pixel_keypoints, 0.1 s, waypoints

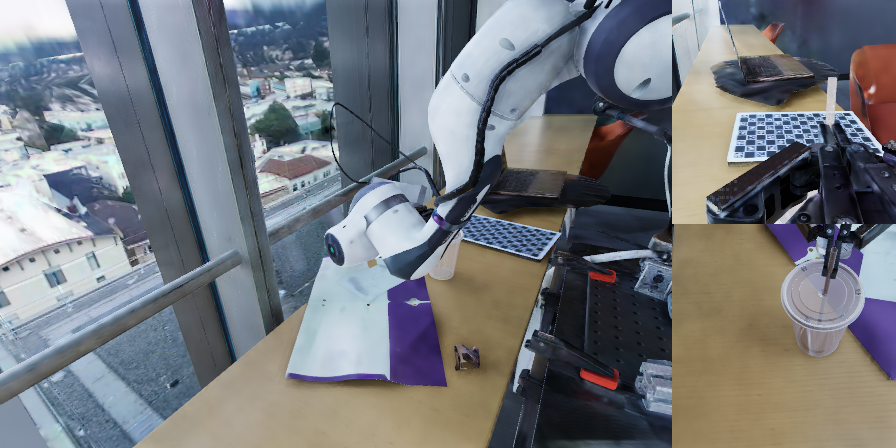R 258 -31 848, 77 -23 60, 64 23 -73, 5. Camera 520, -9 -91 -41

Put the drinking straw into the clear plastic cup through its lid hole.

R574504502604487497609490503
